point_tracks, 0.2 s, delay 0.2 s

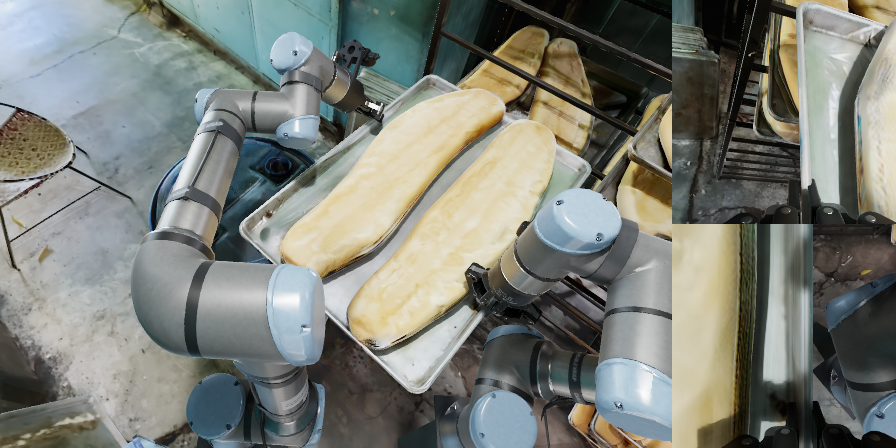R 267 150 727, -3 51 86, 73 60 -32, 12. L 99 -255 969, 59 16 79, 70 39 -60, 8. Camera 1063, 1 -52 -85
0: (513.4, 282.1, 0.623)
1: (478.5, 302.0, 0.732)
2: (493.9, 314.0, 0.721)
10: (349.0, 95.9, 0.874)
11: (382.3, 117.8, 0.960)
12: (373.2, 115.1, 0.977)

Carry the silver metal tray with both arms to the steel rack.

0: (518.1, 279.1, 0.628)
1: (485.8, 300.5, 0.735)
2: (495.3, 308.0, 0.729)
10: (354.1, 94.5, 0.878)
11: (386.3, 115.3, 0.965)
12: (379.9, 113.4, 0.977)
